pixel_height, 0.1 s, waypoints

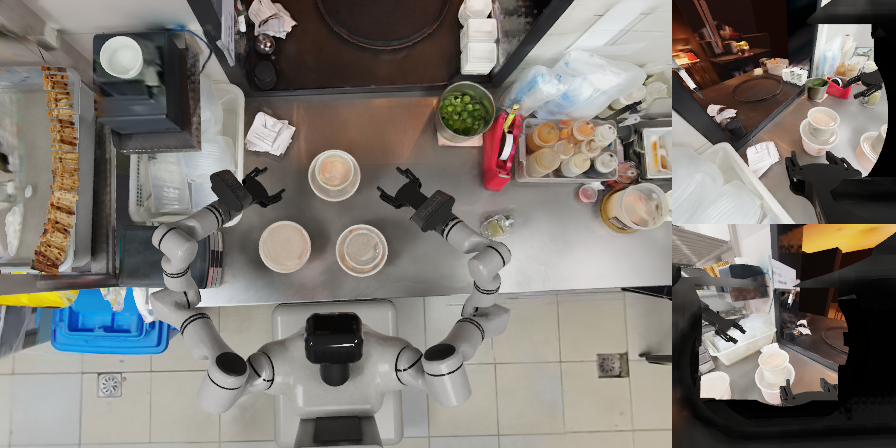R 147 1317 234, -60 52 61, 70 -2 71, 62. L -154 1320 233, 55 67 50, 63 5 -77, 62. Camera 1537, 1 100 10, 100 -1 0

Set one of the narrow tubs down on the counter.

R383182217500498499500 L282181216495511506500
